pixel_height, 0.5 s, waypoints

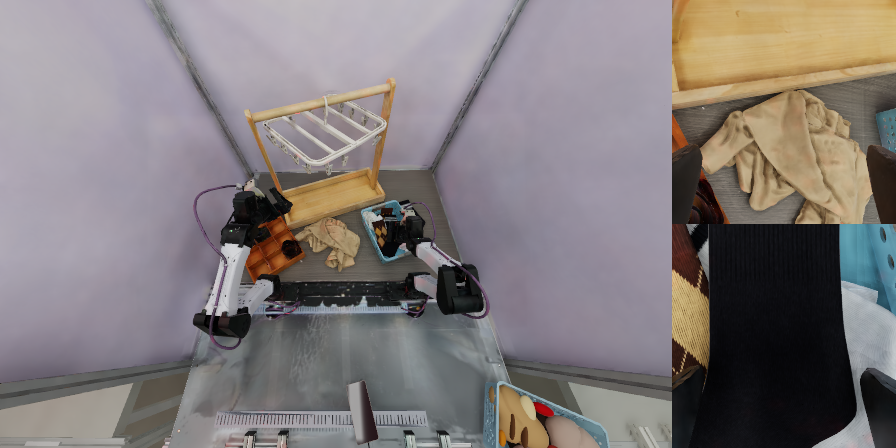R 275 905 458, -10 71 70, 99 11 3, 86. L -243 652 459, 17 49 86, 87 -48 10, 88. Camera 950, -3 86 50, 100 3 0

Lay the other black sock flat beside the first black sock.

R396227064518500503501 L280207298500500500500
